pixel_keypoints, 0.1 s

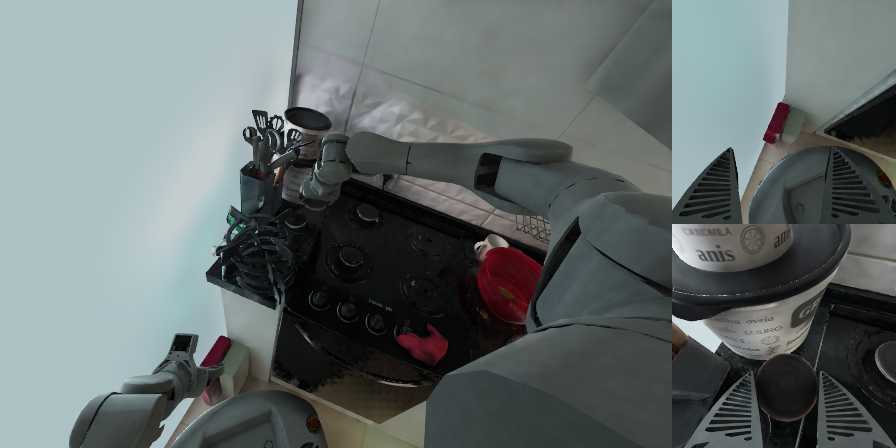R -67 -81 891, -21 18 96, 97 14 18, 80. L -368 382 722, -22 31 92, 97 12 19, 119. Base. Head -26 48. Camera 662, 22 -69 -69

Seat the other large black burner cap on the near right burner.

R485447500469461502492467497 L350727500390714500335713500 B500500500 E500499
